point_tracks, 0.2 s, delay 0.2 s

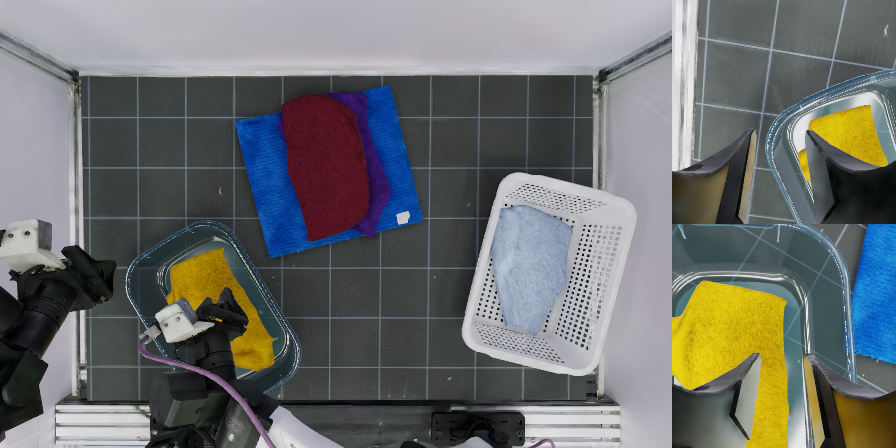R -222 138 688, -33 -77 55, 87 -47 -14, 39. L -402 70 618, -9 -61 79, 99 -16 -2, 42. Camera 807, 0 2 -100
0: (227.6, 360.7, 0.623)
1: (203.5, 305.2, 0.692)
2: (229.7, 291.0, 0.684)
10: (59.6, 324.8, 0.524)
11: (113.4, 262.7, 0.618)
12: (77.5, 268.6, 0.619)

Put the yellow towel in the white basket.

0: (231.6, 353.0, 0.643)
1: (211.6, 302.2, 0.722)
2: (236.3, 288.0, 0.714)
10: (59.6, 324.8, 0.524)
11: (113.9, 262.5, 0.618)
12: (77.1, 268.6, 0.619)
